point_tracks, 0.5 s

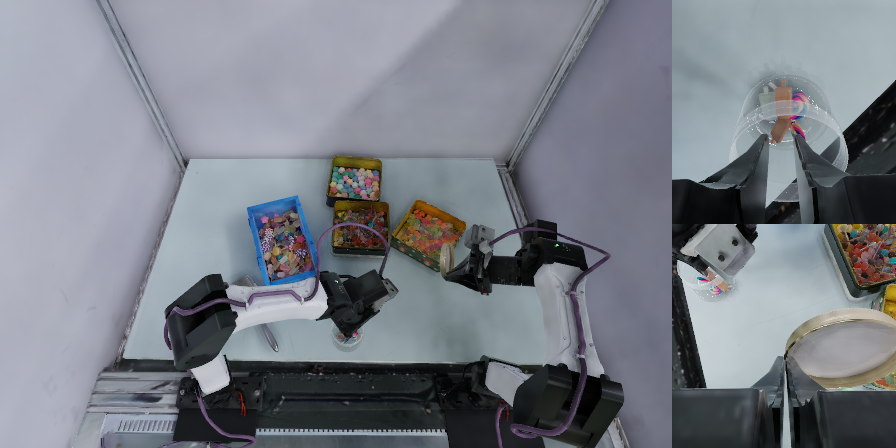R 252 114 811, -85 0 52, 33 -78 54, 1. L 33 252 908, 27 37 89, 58 68 -45, 17. Camera 951, 0 -56 -83
0: (509.5, 279.9, 0.748)
1: (449.0, 279.5, 0.805)
2: (450.6, 271.5, 0.816)
10: (336.3, 319.0, 0.801)
11: (354.0, 331.6, 0.899)
12: (345.0, 319.5, 0.916)

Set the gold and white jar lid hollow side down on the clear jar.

0: (509.5, 279.9, 0.748)
1: (449.1, 279.4, 0.806)
2: (450.6, 271.7, 0.816)
10: (319.8, 297.9, 0.759)
11: (361.8, 323.6, 0.821)
12: (335.5, 292.8, 0.885)
